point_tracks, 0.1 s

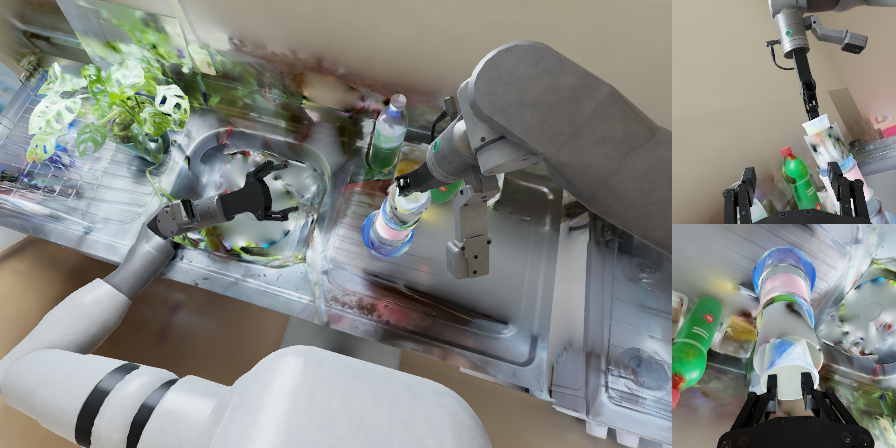R 127 -57 522, -6 12 99, -97 22 -9, 22. L -88 -62 565, 89 -21 -41, 25 97 5, 69. Camera 923, 0 -31 -95
0: (444.2, 167.3, 0.403)
1: (427.4, 186.0, 0.524)
2: (402.4, 191.7, 0.520)
10: (233.3, 204.4, 0.614)
11: (292.3, 213.0, 0.567)
12: (279.1, 163.3, 0.563)

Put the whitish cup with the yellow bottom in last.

0: (442.2, 170.3, 0.410)
1: (430.5, 187.2, 0.531)
2: (397.0, 194.8, 0.526)
10: (233.4, 204.4, 0.614)
11: (292.5, 213.4, 0.567)
12: (279.2, 163.0, 0.563)
